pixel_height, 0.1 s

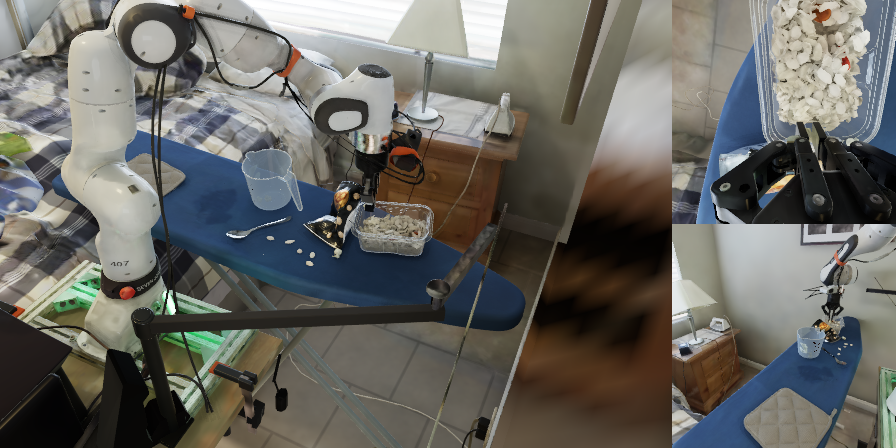R 84 828 1148, 1 100 2, -24 2 -97, 12. Camera 914, 0 61 79, 100 0 0

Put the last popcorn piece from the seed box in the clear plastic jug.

R371205087499500501488
